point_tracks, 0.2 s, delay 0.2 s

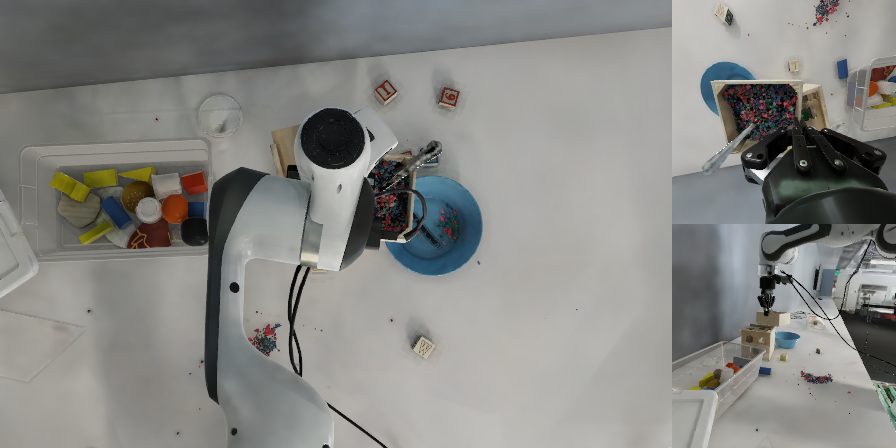R -8 -58 1092, -1 9 100, -100 -9 0, 5. Camera 1301, 0 -7 -100
0: (331.1, 173.7, 0.972)
1: (339.2, 187.0, 1.092)
2: (322.8, 185.5, 1.092)

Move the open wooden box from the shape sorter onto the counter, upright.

0: (384.6, 204.0, 0.946)
1: (385.7, 212.3, 1.066)
2: (372.4, 211.4, 1.066)
